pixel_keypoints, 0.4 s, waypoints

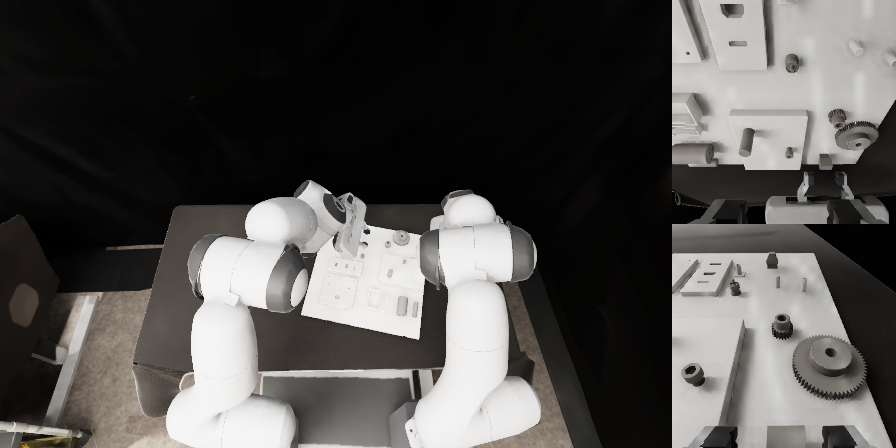R 301 79 1318, -70 25 67, 22 -82 53, 41. L 95 45 1213, 68 50 53, 21 -83 52, 39. Camera 1200, 1 -54 -84

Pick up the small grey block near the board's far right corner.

R615525516584550514586524518 L504492500531507502528534498
